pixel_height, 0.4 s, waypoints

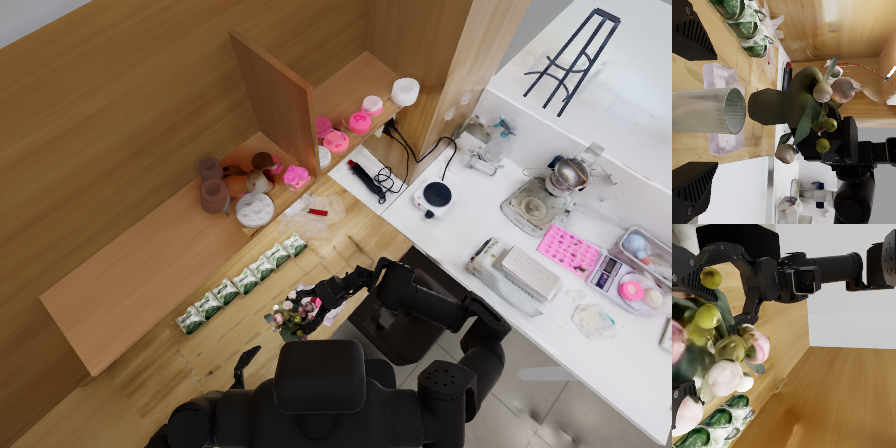R -144 1024 155, -82 32 -47, -51 -3 86, 64. L -192 1104 71, 55 16 82, 83 0 -56, 92. Camera 1214, -1 91 41, 100 1 0

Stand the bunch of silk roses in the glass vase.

R286326191497501502460 L274355110500500500501
